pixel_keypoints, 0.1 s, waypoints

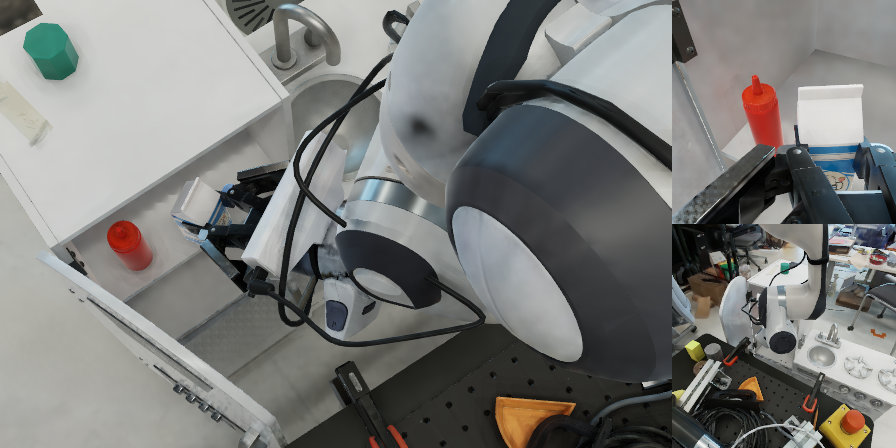R -137 -13 941, -84 -19 50, 39 -85 34, 33. Camera 760, 0 -34 -94

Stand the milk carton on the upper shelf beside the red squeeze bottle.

R437500541344473544352450531
